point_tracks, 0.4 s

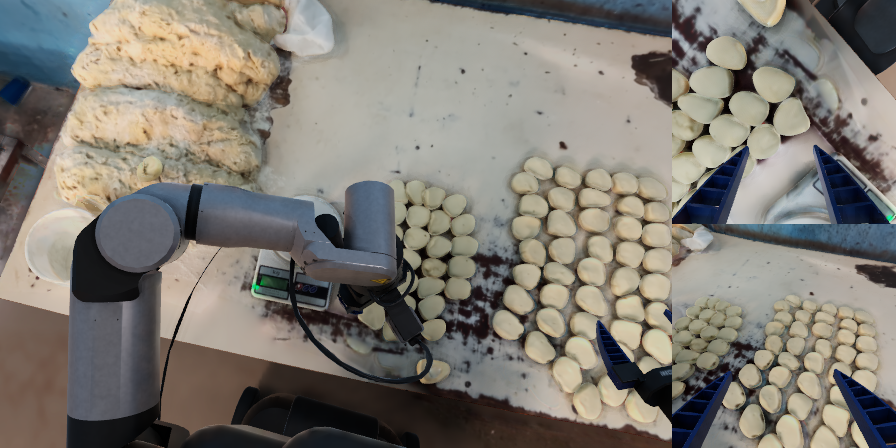R 451 152 664, -13 -61 78, 99 -15 4, 102. L 70 132 801, 10 44 89, -83 54 -17, 64. Camera 892, 0 -29 -96
0: (697.3, 399.0, 0.570)
1: (597.1, 331.8, 0.661)
2: (675.2, 318.7, 0.666)
10: (373.0, 275.0, 0.693)
11: (355.8, 310.4, 0.793)
12: (393.6, 284.1, 0.808)

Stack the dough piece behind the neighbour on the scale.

10: (402.4, 301.2, 0.690)
11: (377.6, 330.7, 0.792)
12: (419.5, 310.2, 0.802)
